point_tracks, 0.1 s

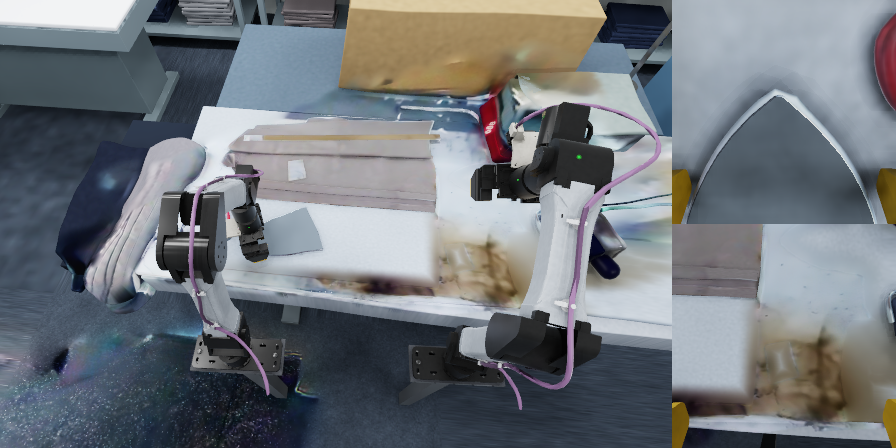R 334 -70 742, 4 3 100, 100 2 -4, 93. L -219 44 1029, 0 50 87, -28 -83 48, 92. Camera 926, 0 -50 -87
0: (535.9, 179.5, 0.622)
1: (476.9, 188.2, 0.744)
2: (535.4, 189.0, 0.740)
10: (246.7, 217.6, 0.925)
11: (252.1, 223.2, 1.056)
12: (259.6, 258.1, 1.003)

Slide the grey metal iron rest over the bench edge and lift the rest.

10: (246.7, 217.9, 0.926)
11: (252.5, 224.9, 1.055)
12: (259.3, 256.8, 1.006)
